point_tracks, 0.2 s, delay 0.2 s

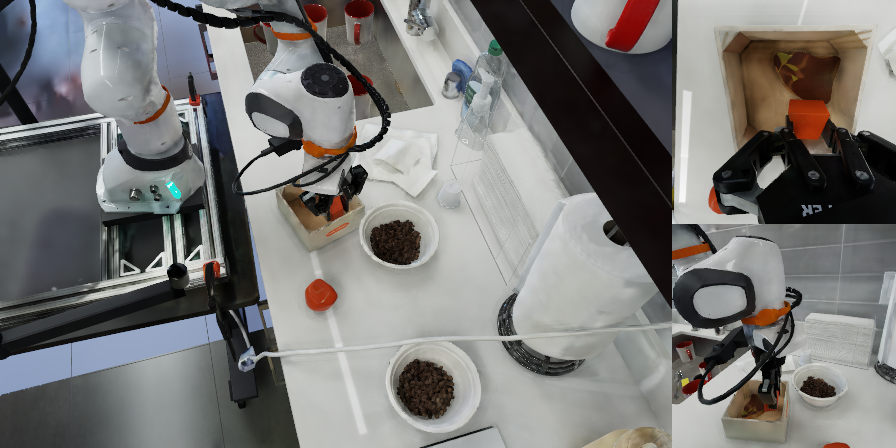R -1 -27 1090, 3 54 84, 86 -45 25, 38. Camera 942, 0 -55 -84
0: (333.1, 173.4, 0.989)
1: (322.7, 216.9, 1.083)
2: (347.7, 204.0, 1.097)

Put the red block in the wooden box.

0: (336.5, 177.6, 0.991)
1: (334.9, 217.7, 1.088)
2: (343.5, 213.0, 1.093)
